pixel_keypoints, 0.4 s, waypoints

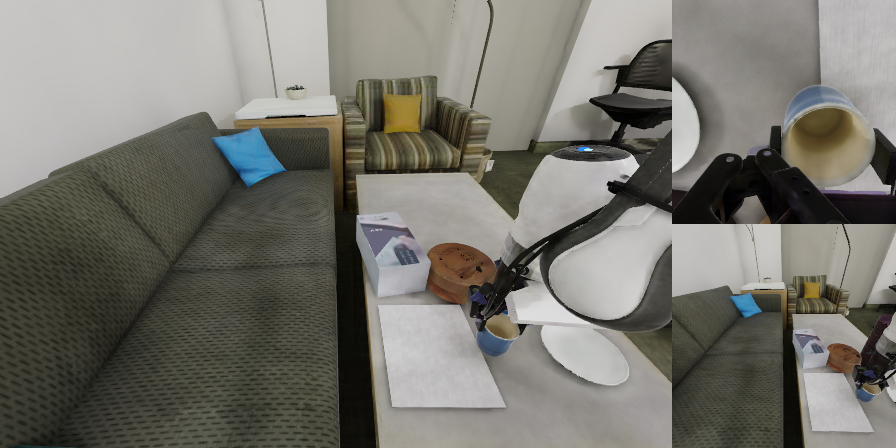R 309 197 511, 5 82 57, -99 -4 14, 64. Camera 547, -3 -83 -55

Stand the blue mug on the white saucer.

R784578471761649479735646468
